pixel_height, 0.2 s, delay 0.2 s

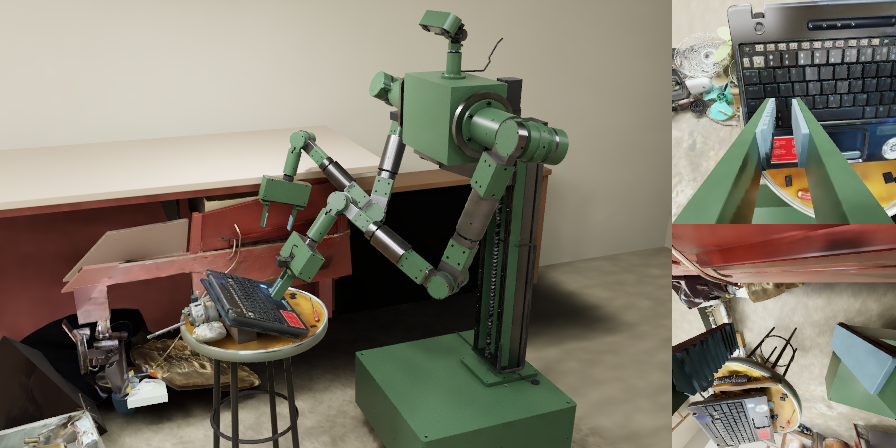R -192 781 2140, -26 96 -10, 89 28 36, 86. L -152 788 1644, -55 81 -19, -34 -2 94, 15. Camera 909, 0 34 94, 100 0 0

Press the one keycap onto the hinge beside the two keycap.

R277224128500500500500 L257298129495495517485
